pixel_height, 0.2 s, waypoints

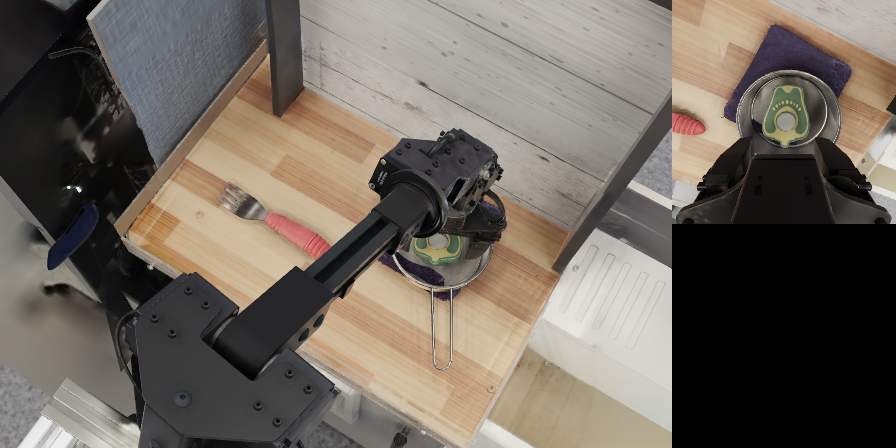R 93 704 278, -1 100 0, 99 1 -15, 53. Camera 771, 0 92 39, 100 0 0

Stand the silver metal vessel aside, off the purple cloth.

R442263073501496500499
